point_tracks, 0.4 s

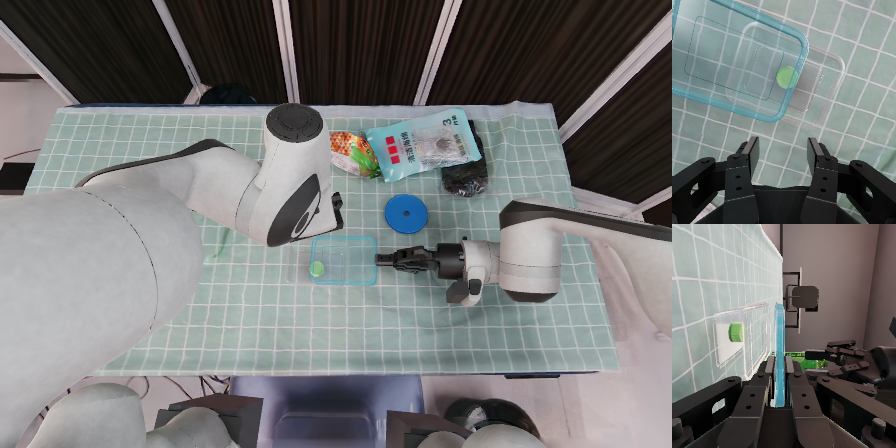R 101 76 753, -99 -1 12, -10 -38 -92, 8. L -56 -1 737, -2 38 93, -96 26 -13, 44. Camera 831, 2 -37 -93
0: (442.8, 261.2, 0.739)
1: (383.9, 261.9, 0.766)
2: (384.2, 258.2, 0.740)
10: (305.2, 197.7, 0.626)
11: (293.5, 227.7, 0.733)
12: (323.5, 219.7, 0.741)

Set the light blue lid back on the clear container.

0: (427.7, 260.9, 0.744)
1: (369.6, 261.0, 0.767)
2: (369.5, 258.3, 0.748)
10: (305.3, 197.6, 0.626)
11: (293.7, 227.5, 0.733)
12: (323.6, 219.5, 0.741)
